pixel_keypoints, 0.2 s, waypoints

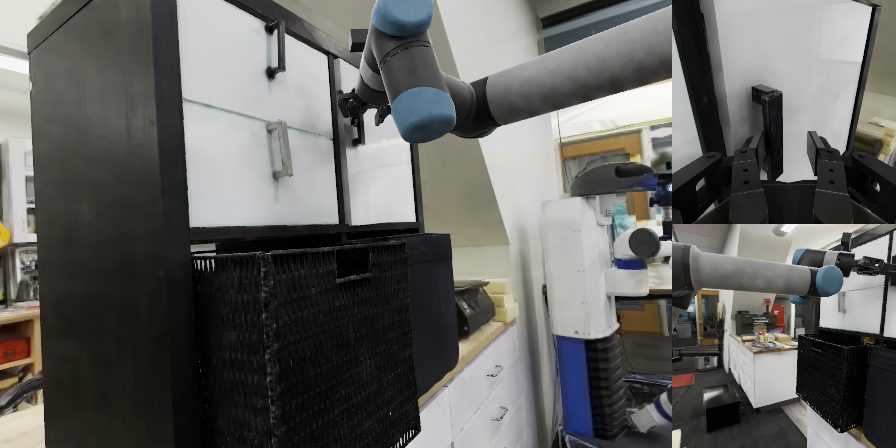R 61 -207 794, -9 23 97, 99 -7 11, 37. Camera 370, -7 -100 4

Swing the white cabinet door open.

R592271477549332467576332480
